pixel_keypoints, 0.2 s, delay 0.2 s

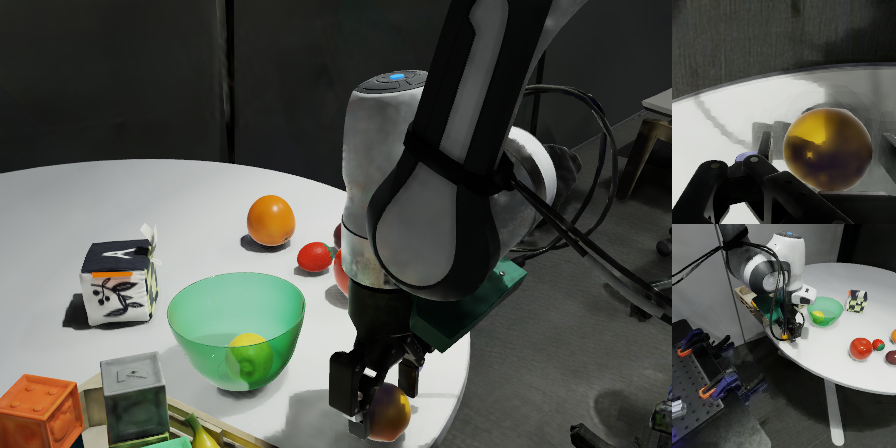R 49 190 844, 0 89 45, -64 35 -69, 79. Camera 576, 0 -89 -45

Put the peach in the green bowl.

R551629500559765476537793525
